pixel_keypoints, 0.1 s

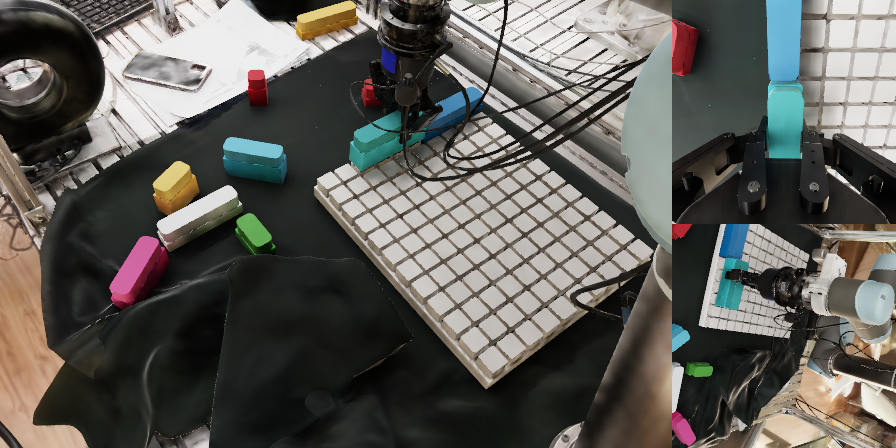R 96 -147 899, -2 59 80, 58 66 -48, 32. Camera 716, 2 -60 -80

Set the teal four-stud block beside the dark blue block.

R571273513558360503566371520
